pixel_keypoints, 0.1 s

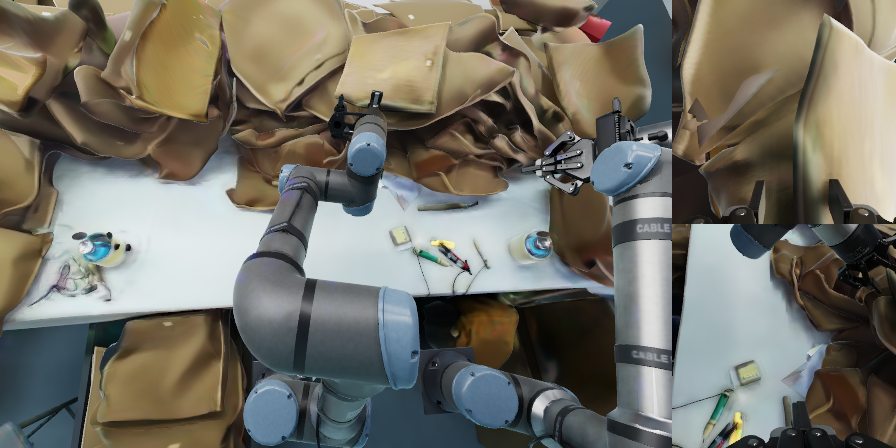R 399 -110 669, -64 7 76, 7 -98 16, 0. L 103 -316 886, 14 -59 79, 14 -78 -61, 47. Camera 988, 3 -29 -96

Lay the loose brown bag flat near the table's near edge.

R764401501691428500691414500 L535351503540312505535343499
